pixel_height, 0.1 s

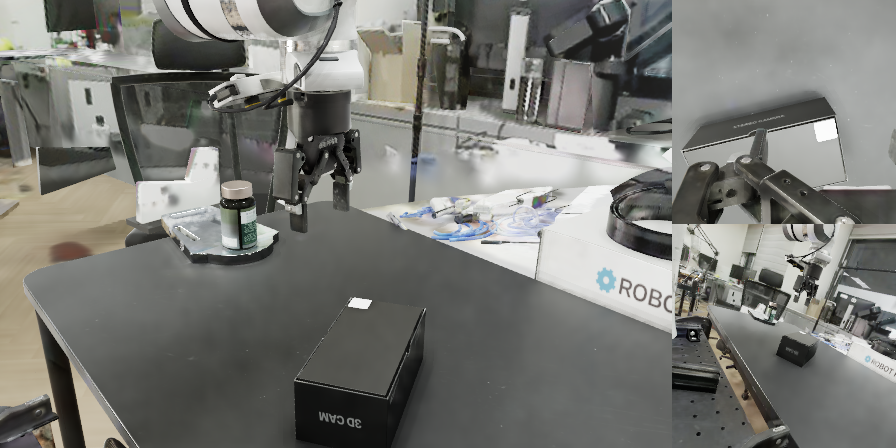R -19 261 714, 0 100 0, 54 0 84, 88. Camera 449, 0 35 94, 100 0 0

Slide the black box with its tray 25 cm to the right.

R321241162500500500501
